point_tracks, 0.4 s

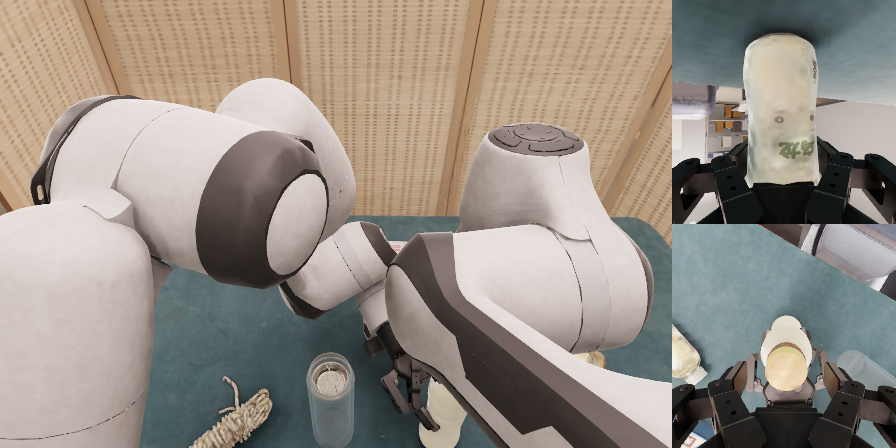R 162 174 565, 3 74 68, -91 29 -28, 68. L 166 282 661, 44 80 -40, 89 -33 33, 49. Camera 750, -2 -74 -68
0: (482.1, 302.9, 0.484)
1: (491.9, 348.1, 0.577)
2: (434.3, 374.5, 0.553)
10: (406.6, 340.7, 0.709)
11: (465.9, 403.2, 0.673)
12: (428.6, 425.0, 0.650)

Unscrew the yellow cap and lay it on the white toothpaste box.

0: (478.8, 310.6, 0.495)
1: (488.6, 353.0, 0.589)
2: (432.2, 379.2, 0.564)
10: (406.3, 343.3, 0.713)
11: (454.5, 411.8, 0.671)
12: (439.1, 420.9, 0.662)
